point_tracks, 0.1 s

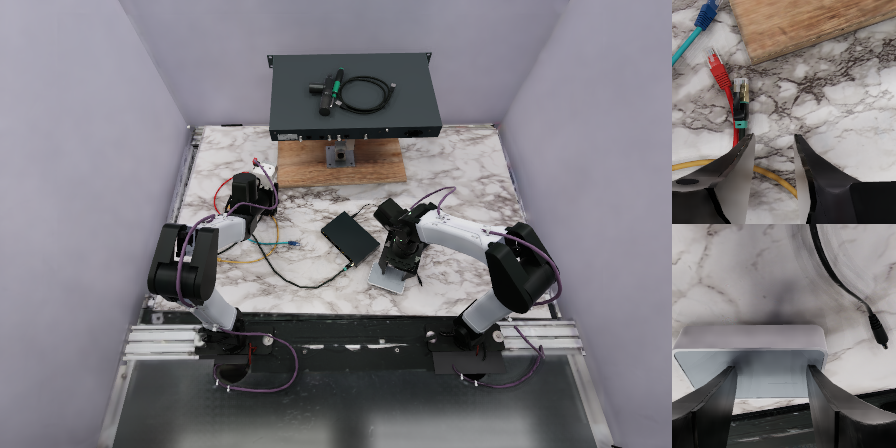R 167 134 952, 1 45 89, 94 30 -17, 50. L -199 -78 1039, 24 -46 86, 96 24 -14, 29. Camera 933, 0 -49 -87
0: (401.7, 255.8, 0.845)
1: (382.9, 267.2, 0.958)
2: (407.0, 275.3, 0.946)
10: (254.2, 215.7, 0.937)
11: (279.1, 200.6, 1.036)
12: (264.3, 196.9, 1.043)

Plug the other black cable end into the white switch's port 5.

0: (402.3, 255.8, 0.851)
1: (384.1, 267.3, 0.964)
2: (407.9, 275.2, 0.952)
10: (251.5, 211.6, 0.948)
11: (276.5, 196.5, 1.046)
12: (261.6, 192.8, 1.053)
